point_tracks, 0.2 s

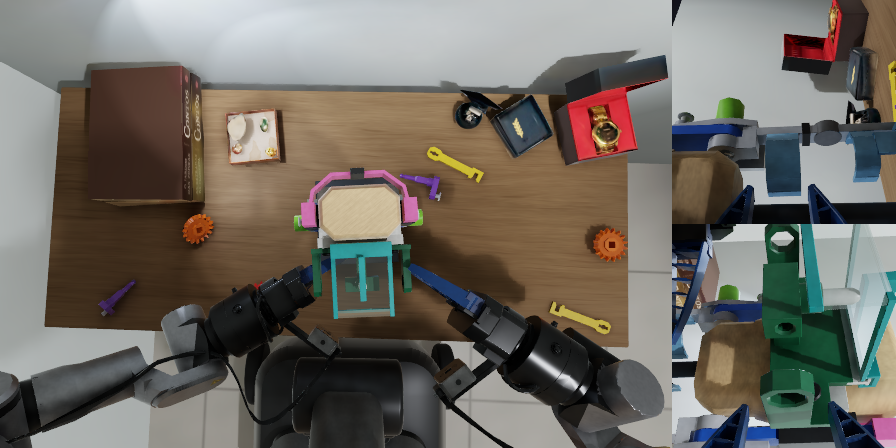R 104 60 595, -83 -56 7, -4 -7 -100, 41. L 22 42 700, 86 -51 0, 4 6 100, 27. Camera 858, -4 -6 -100
0: (496.3, 324.0, 0.587)
1: (413.8, 269.7, 0.625)
2: (420.3, 271.3, 0.564)
10: (282.2, 292.3, 0.700)
11: (350.6, 251.8, 0.723)
12: (350.3, 251.9, 0.676)

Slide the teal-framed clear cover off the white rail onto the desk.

0: (500.1, 327.1, 0.587)
1: (417.5, 272.4, 0.626)
2: (424.5, 274.3, 0.564)
10: (282.4, 292.2, 0.700)
11: (350.7, 251.7, 0.723)
12: (350.5, 251.7, 0.676)
